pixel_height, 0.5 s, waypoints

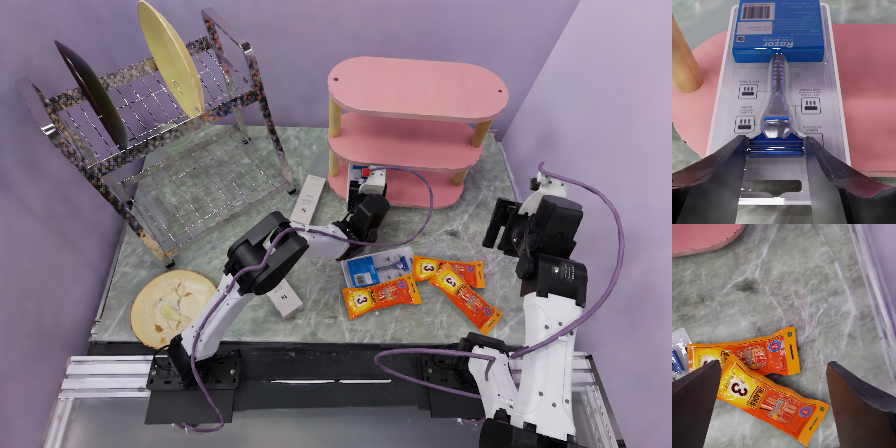R 374 696 405, 19 59 79, 97 0 -24, 74. L 99 866 633, 7 18 98, 100 1 -7, 42. Camera 941, 2 85 52, 100 -2 0

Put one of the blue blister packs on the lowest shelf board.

R509233245500500500501 L364194053495501502485
